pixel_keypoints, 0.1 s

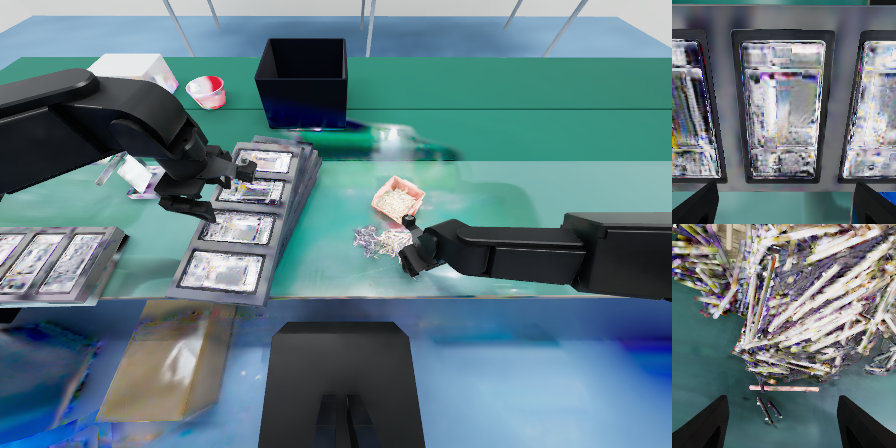R 214 110 565, -1 50 87, 93 -30 19, 60. L -227 -44 402, 0 50 87, -9 86 -50, 76. Base. Camera 573, 0 -49 -87

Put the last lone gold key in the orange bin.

R597534503565569501594553503 L342392500374496504391439497 B500500500
